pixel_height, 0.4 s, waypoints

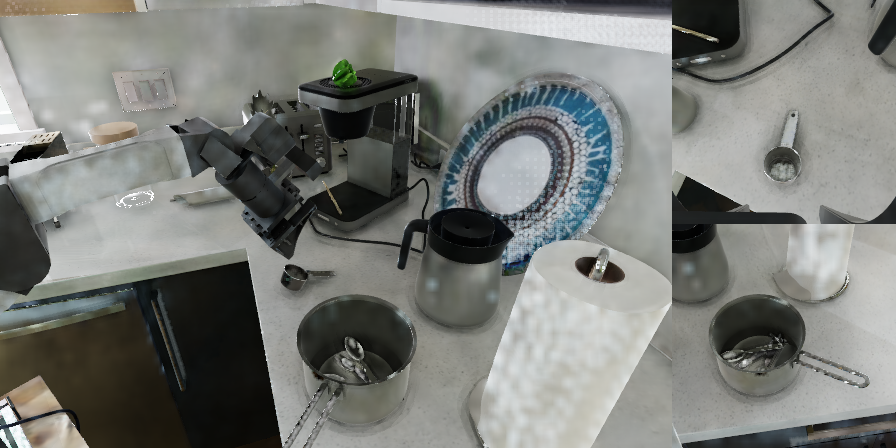R -114 408 604, 38 81 44, 61 14 -78, 60. Camera 540, -1 52 86, 100 2 0

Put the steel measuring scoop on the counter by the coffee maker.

R273241145500500501499
